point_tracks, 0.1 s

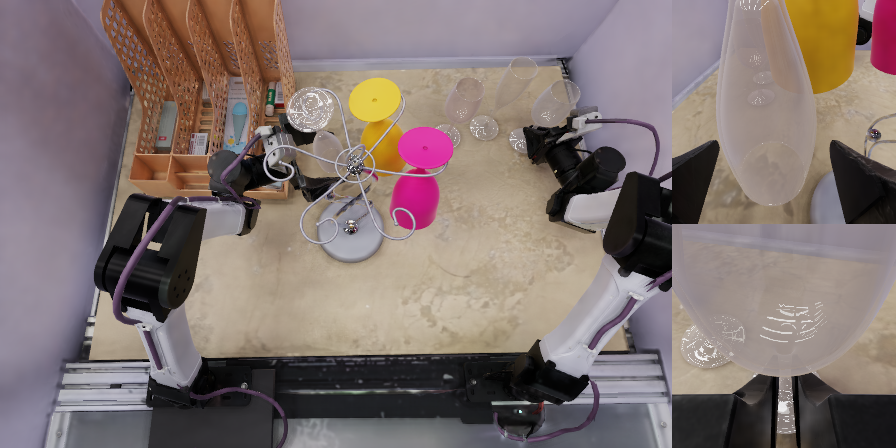R 453 -220 859, -27 -89 38, 96 -26 8, 9. L -5 -131 714, 96 -28 -6, 27 94 -21, 89. Camera 801, -1 -31 -95
0: (557.0, 172.3, 0.814)
1: (525.8, 130.5, 0.858)
2: (537.3, 127.6, 0.860)
10: (274.5, 174.4, 0.721)
11: (341.1, 182.0, 0.702)
12: (326.2, 131.1, 0.726)

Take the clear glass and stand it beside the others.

0: (557.0, 172.3, 0.814)
1: (527.5, 130.1, 0.858)
2: (535.5, 128.0, 0.860)
10: (274.5, 174.4, 0.721)
11: (340.9, 181.0, 0.703)
12: (326.4, 132.0, 0.725)
